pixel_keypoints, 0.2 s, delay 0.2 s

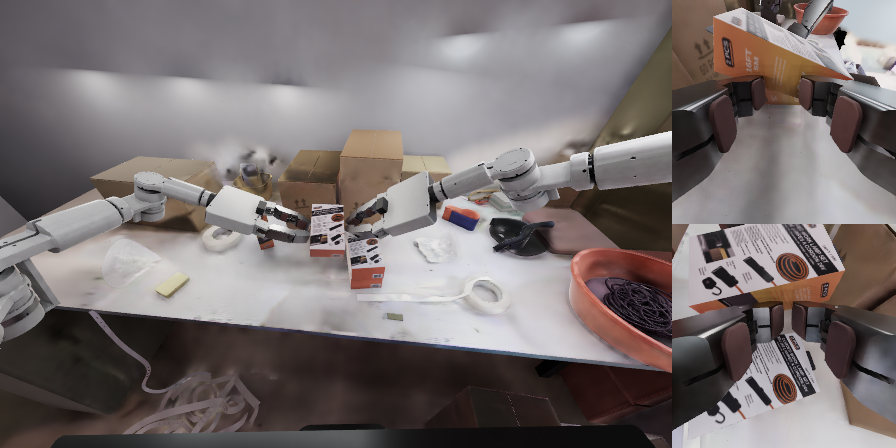R 41 13 741, -69 30 66, 23 -77 59, 23. L -92 25 730, 91 31 28, 4 61 -79, 51. Base. Camera 638, -2 -79 -62

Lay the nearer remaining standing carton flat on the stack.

R550487496518516492521496500 L442493499478519497479503491
